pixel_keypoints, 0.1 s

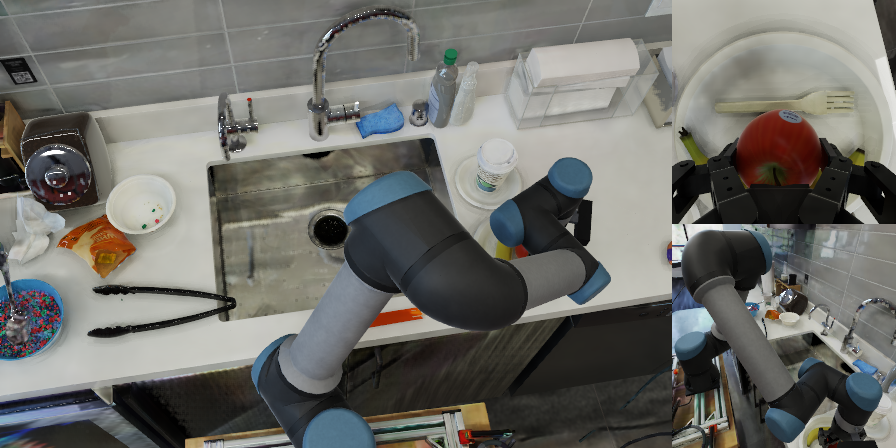R 420 52 1466, 0 48 88, -23 86 -46, 63. Camera 1531, 0 -48 -88

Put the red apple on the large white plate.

R708498502696507505691571498
